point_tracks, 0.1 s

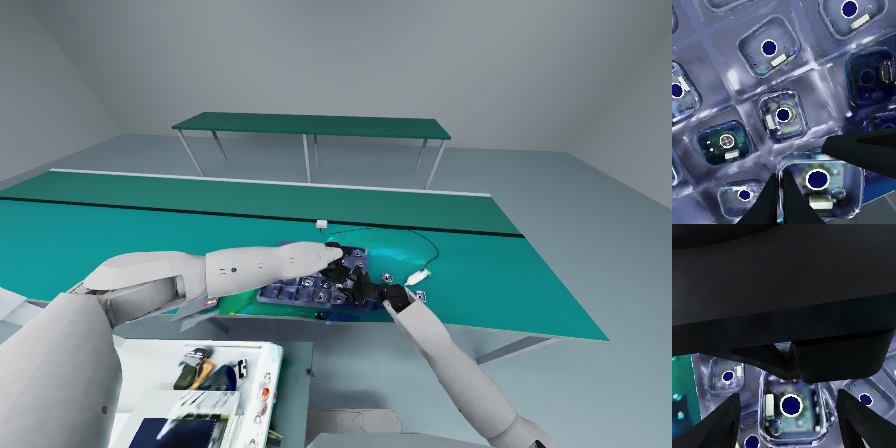R 31 231 733, -79 -4 61, 51 -60 62, 57. L 3 220 747, 9 60 79, 87 35 -36, 4. Base. Camera 777, 0 -72 -70
0: (371.9, 291.2, 0.661)
1: (339.0, 291.3, 0.710)
2: (348.5, 275.7, 0.757)
10: (333.7, 266.7, 0.652)
11: (339.3, 280.8, 0.743)
12: (334.1, 278.1, 0.751)
base: (0.000, 0.000, 0.000)

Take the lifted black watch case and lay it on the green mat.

0: (371.2, 290.8, 0.662)
1: (340.2, 287.9, 0.720)
2: (346.7, 277.4, 0.751)
10: (333.7, 266.7, 0.652)
11: (338.8, 280.7, 0.743)
12: (334.4, 278.4, 0.750)
